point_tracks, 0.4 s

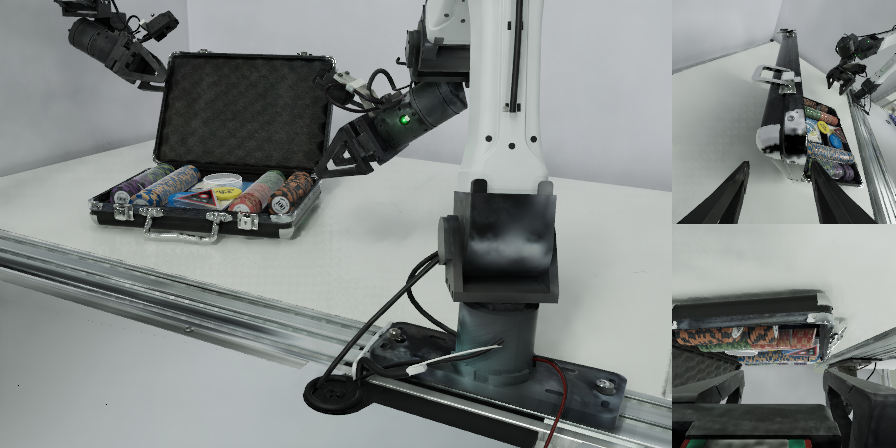R -2 -81 906, -77 44 46, -35 30 -88, 62. L -303 -253 1200, 85 50 -13, -12 -6 -99, 62. Camera 318, 1 -95 -32
0: (407.4, 118.1, 0.851)
1: (344.6, 156.9, 0.942)
2: (322.8, 170.7, 0.870)
10: (111.1, 50.3, 1.216)
11: (156.9, 75.3, 1.159)
12: (173.8, 87.8, 1.240)

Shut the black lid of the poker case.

0: (410.3, 113.9, 0.846)
1: (345.7, 152.6, 0.937)
2: (324.1, 165.4, 0.864)
10: (116.9, 54.4, 1.213)
11: (163.0, 76.8, 1.153)
12: (180.2, 90.6, 1.234)
